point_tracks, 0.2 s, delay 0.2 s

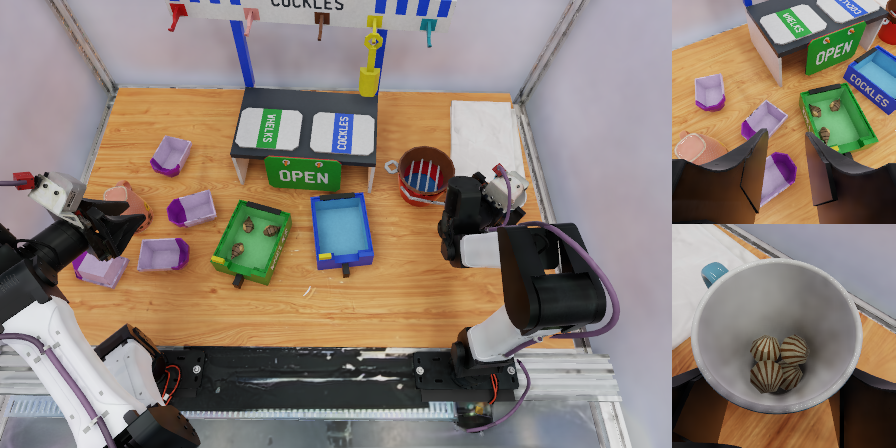R 357 -34 915, 76 -37 53, 61 69 -39, 75. L -342 -21 674, 50 -64 58, 85 47 -22, 35. Camera 855, 2 -46 -89
0: (463.4, 228.9, 0.851)
1: (479.6, 194.6, 0.934)
2: (511.9, 223.5, 0.897)
10: (63.8, 262.0, 0.605)
11: (141.0, 219.1, 0.668)
12: (116.0, 203.5, 0.680)

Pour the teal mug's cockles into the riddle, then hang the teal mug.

0: (456.2, 242.5, 0.755)
1: (447.1, 206.0, 0.859)
2: (483.4, 226.3, 0.846)
10: (63.8, 262.0, 0.605)
11: (141.1, 219.2, 0.668)
12: (115.9, 203.4, 0.680)
